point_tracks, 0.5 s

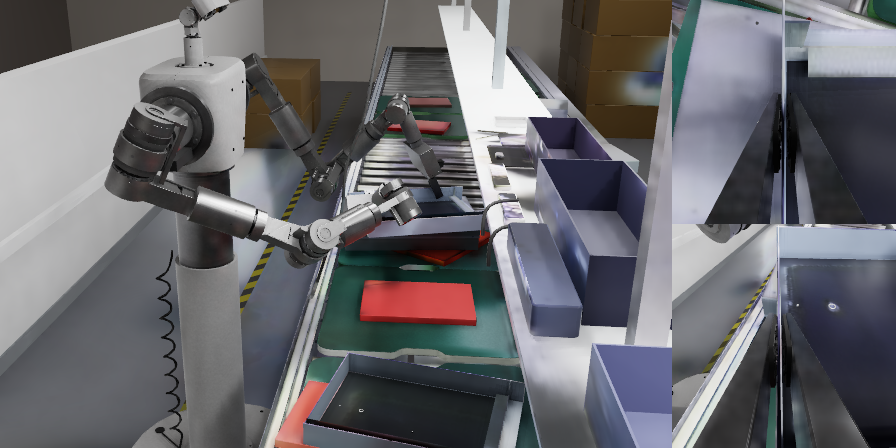R 79 -19 2133, -18 22 96, 98 -6 20, 3. L 315 -95 2373, 41 82 39, 21 33 -92, 3. Camera 872, 0 -94 -34
0: (373.9, 206.8, 2.018)
1: (360.2, 217.5, 2.131)
2: (368.2, 217.0, 2.135)
10: (423.5, 160.1, 2.326)
11: (438.9, 194.4, 2.362)
12: (436.5, 192.2, 2.383)

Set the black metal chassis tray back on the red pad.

0: (376.8, 210.8, 1.989)
1: (363.2, 221.5, 2.102)
2: (370.3, 221.0, 2.106)
10: (426.1, 162.6, 2.297)
11: (441.5, 197.0, 2.335)
12: (439.4, 195.1, 2.353)
